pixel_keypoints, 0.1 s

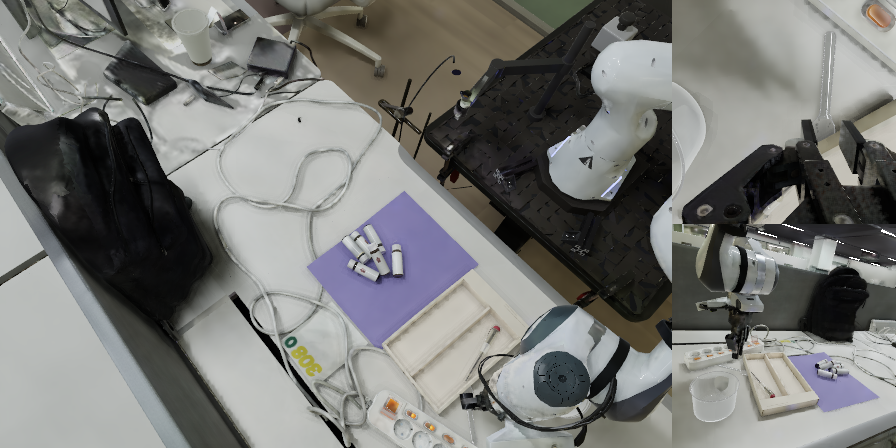R 289 349 903, 0 45 90, -100 5 -2, 25. Camera 1041, 1 -44 -90

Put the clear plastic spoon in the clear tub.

R654780546646787541627788541
